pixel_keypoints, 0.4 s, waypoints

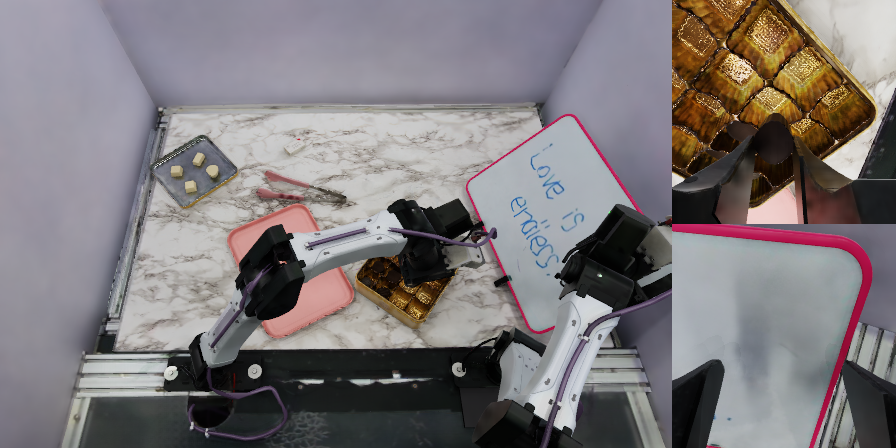R 532 87 795, 82 0 57, 33 82 -47, 88. L 169 114 919, 34 44 83, 12 85 -51, 27. Camera 953, 0 -50 -87

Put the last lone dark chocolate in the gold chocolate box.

R752576500 L568548502580590507577567500
